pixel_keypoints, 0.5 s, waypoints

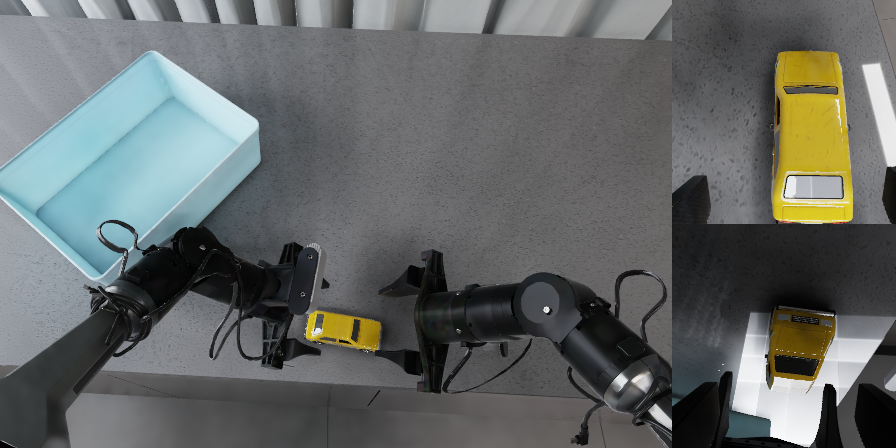R 66 126 616, -63 22 75, -9 93 -34, 70. L -28 127 658, 63 41 65, -12 89 -44, 88. Camera 686, 0 -42 -91

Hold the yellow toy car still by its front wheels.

R627647525558609530550715516 L412600482473708479487587482
